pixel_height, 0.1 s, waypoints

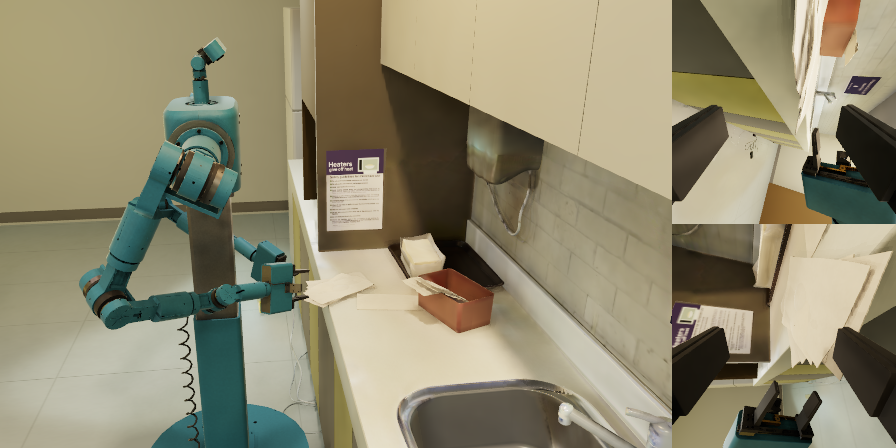R -98 815 1699, 66 23 71, -3 96 -29, 72. L -147 875 1836, 74 30 -60, 26 -95 -15, 72. Camera 884, 0 34 94, 100 0 0

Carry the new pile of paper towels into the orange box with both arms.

R299288058513508498501 L294282006494498490501
